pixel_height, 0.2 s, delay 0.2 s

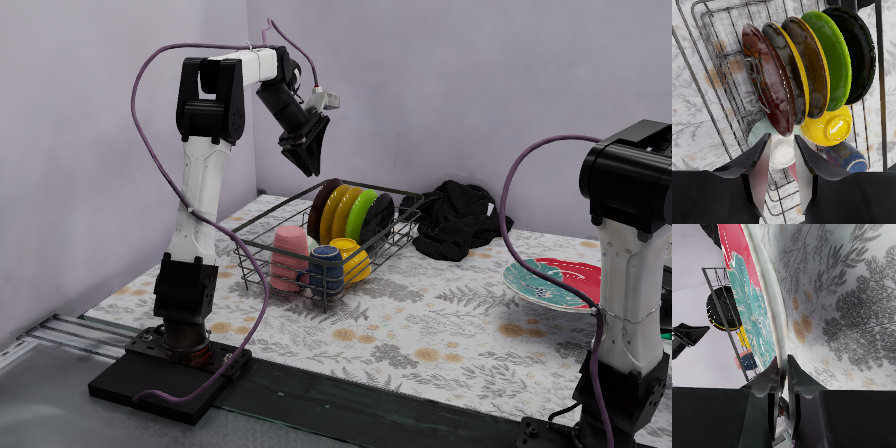R 421 498 854, -21 48 85, 11 88 -46, 6. L -47 386 1240, 55 82 18, 67 -29 -69, 22. Camera 579, 0 38 92, 100 0 0

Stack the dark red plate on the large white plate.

R603310082499501500494 L314176181488500498499
